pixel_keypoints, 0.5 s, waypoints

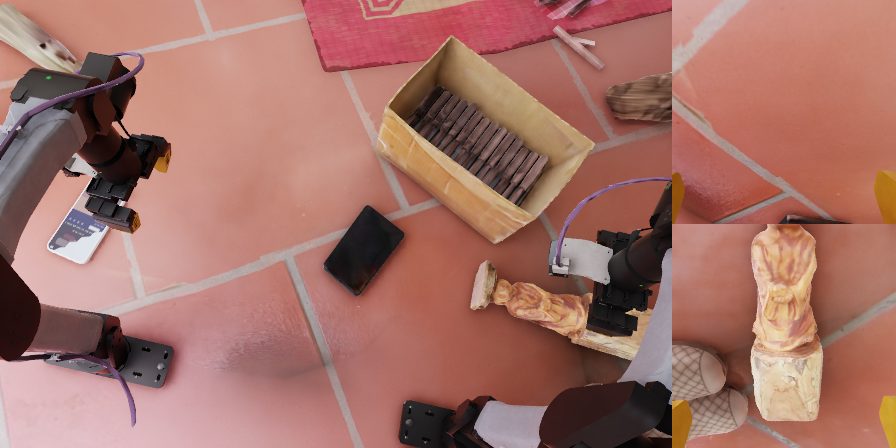R 400 100 721, 2 39 92, 31 -88 36, 92. L -303 -48 753, 6 40 92, 28 -89 37, 92. Camera 857, 10 -34 -93

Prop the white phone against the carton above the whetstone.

R804561500755651499763546501 L186437500236429502250525511
